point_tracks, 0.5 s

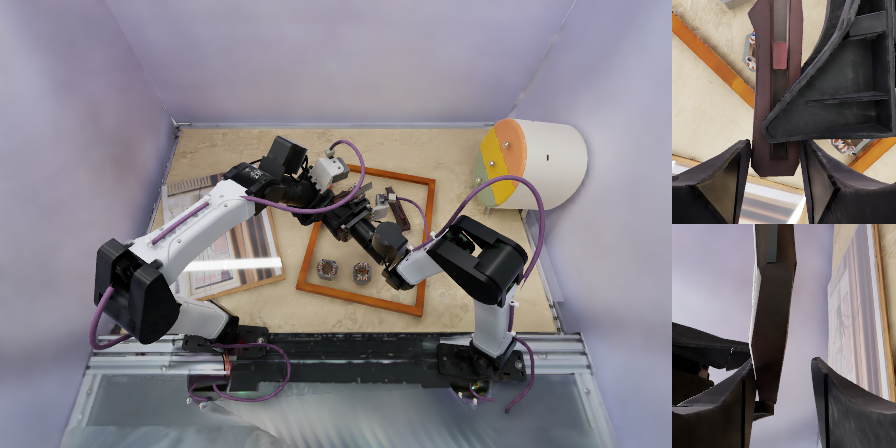R -30 -33 819, -65 -68 35, 2 44 90, 38. L -51 -35 793, 53 8 84, 52 75 -40, 35. Camera 856, 0 -48 -88
0: (356.1, 244.4, 0.776)
1: (323.4, 205.2, 0.793)
2: (324.7, 216.3, 0.844)
10: (281.8, 202.7, 0.692)
11: (320.8, 218.1, 0.782)
12: (309.5, 201.3, 0.804)

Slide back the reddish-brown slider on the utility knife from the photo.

0: (358.7, 243.1, 0.777)
1: (325.6, 200.3, 0.779)
2: (327.2, 218.7, 0.861)
10: (281.5, 202.6, 0.691)
11: (317.0, 212.3, 0.788)
12: (312.9, 206.2, 0.796)
